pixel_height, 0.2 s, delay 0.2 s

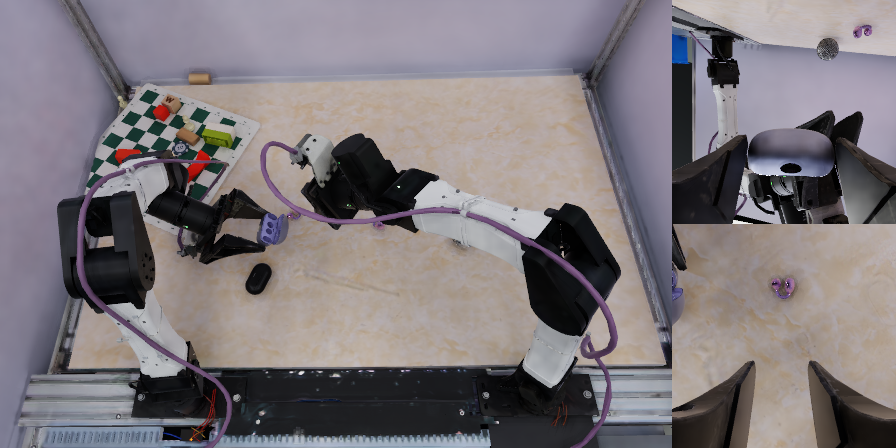R -51 825 480, -64 64 43, 54 -2 84, 39. L -171 835 429, 80 58 -15, 11 10 99, 65. Camera 960, -3 88 47, 100 4 0

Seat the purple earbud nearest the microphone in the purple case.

R305202091508509514501 L238241124500493499459
